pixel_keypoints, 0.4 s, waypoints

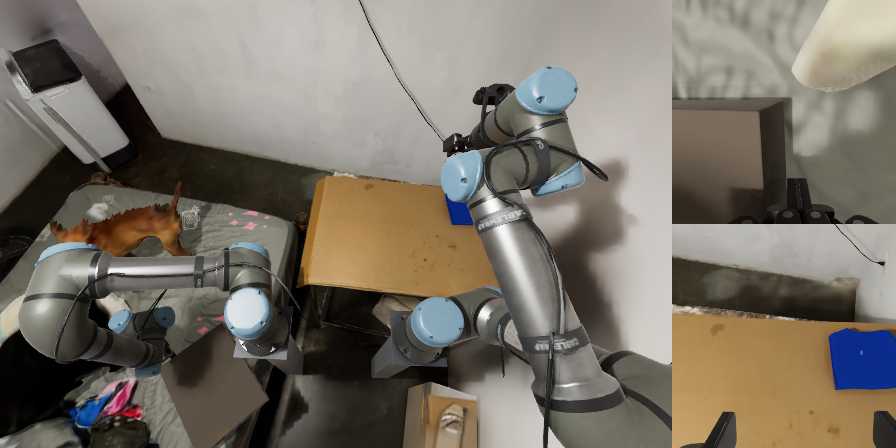R 338 -182 768, 3 7 100, 100 4 -3, 88. L -681 544 1229, 17 70 69, -59 -49 64, 1. Camera 1874, 1 -53 -85

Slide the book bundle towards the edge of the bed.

L320681501338697498338700503
